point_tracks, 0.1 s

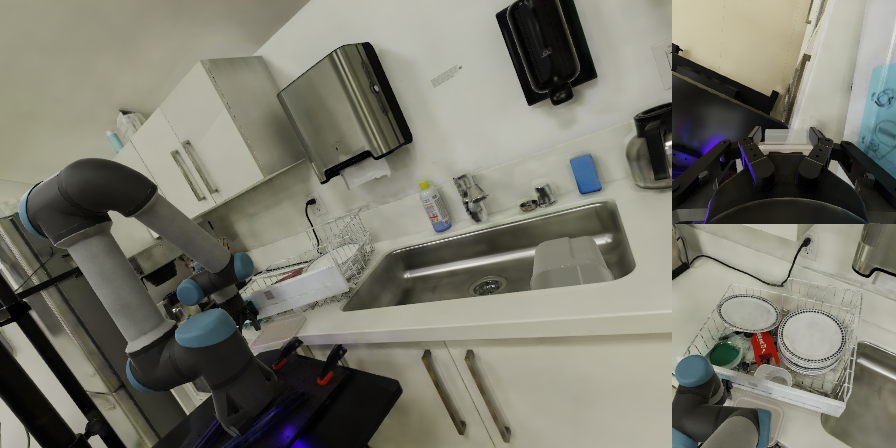R -284 374 1141, 45 87 18, 31 -35 89, 75. Camera 572, -45 -88 -18
0: (233.2, 305.9, 1.119)
1: (243.6, 344.9, 1.099)
2: (258.6, 326.8, 1.183)

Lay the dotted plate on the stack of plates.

0: (208.5, 300.0, 1.119)
1: (221.0, 337.8, 1.104)
2: (237.1, 318.9, 1.186)
